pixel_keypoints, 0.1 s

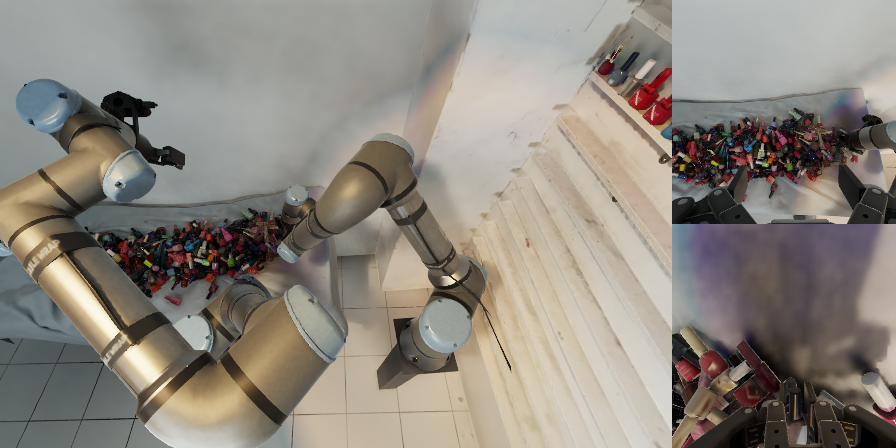R -210 49 1241, -26 48 84, 73 66 -15, 21. L -430 -144 728, -5 9 99, 100 -2 5, 87. Camera 1145, 0 -57 -82

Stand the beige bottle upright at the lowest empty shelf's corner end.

R454497503448514502453521503
